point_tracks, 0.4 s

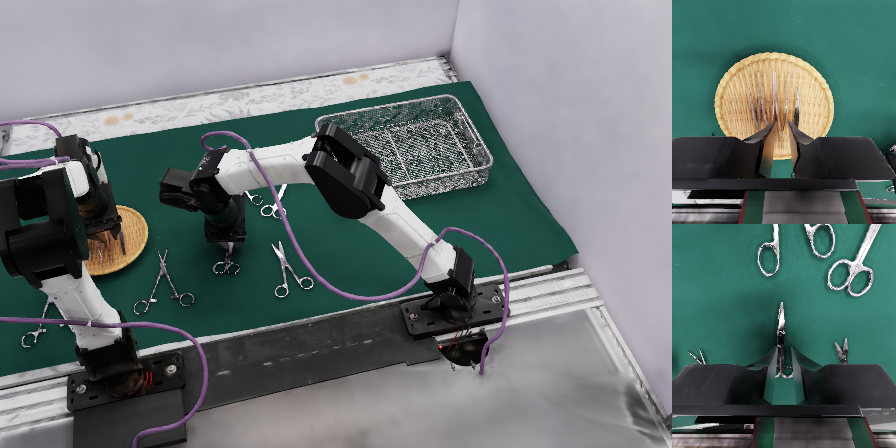R -214 36 1233, 1 23 97, 100 -2 -1, 22. L -464 20 1222, -14 26 96, 94 -27 21, 21. Camera 1008, 0 -62 -78
0: (220.0, 228.4, 1.116)
1: (221.5, 241.7, 1.233)
2: (242.0, 241.3, 1.233)
10: (93.0, 217.7, 1.107)
11: (117.8, 230.9, 1.226)
12: (97.2, 236.3, 1.217)

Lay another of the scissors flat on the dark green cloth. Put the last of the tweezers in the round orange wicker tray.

0: (218.8, 219.7, 1.092)
1: (215.9, 233.0, 1.208)
2: (237.2, 233.1, 1.210)
10: (88.1, 205.9, 1.079)
11: (112.2, 214.8, 1.200)
12: (91.2, 220.2, 1.192)
